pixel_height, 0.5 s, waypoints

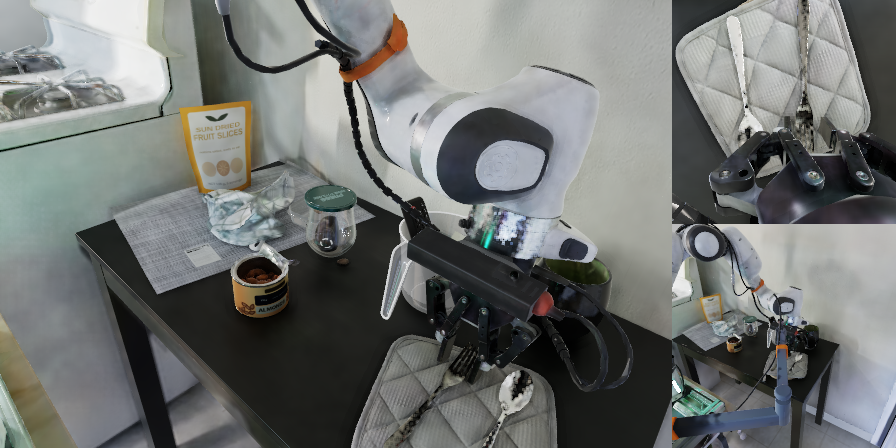R 166 436 394, -14 98 -14, -70 0 71, 42. Camera 474, 1 52 85, 100 -3 0

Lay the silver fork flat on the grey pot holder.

R470319112500500500542
